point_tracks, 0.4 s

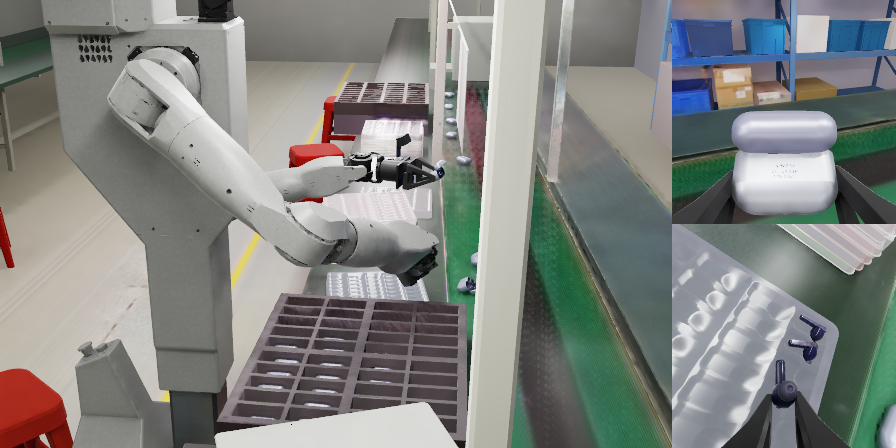R 188 132 2063, -5 33 94, 83 -51 22, 15. L 261 -128 2128, 92 13 -37, -40 32 -86, 58. Camera 877, 0 -94 -34
0: (416.0, 261.7, 1.950)
1: (403.7, 278.7, 2.059)
2: (414.7, 271.7, 2.067)
10: (391.5, 170.9, 2.173)
11: (430.0, 179.7, 2.094)
12: (438.5, 171.9, 2.162)

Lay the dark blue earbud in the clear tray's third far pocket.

0: (407.7, 262.7, 1.951)
1: (403.4, 276.0, 2.066)
2: (414.7, 271.8, 2.065)
10: (391.6, 170.9, 2.173)
11: (430.6, 179.1, 2.099)
12: (437.9, 172.4, 2.157)
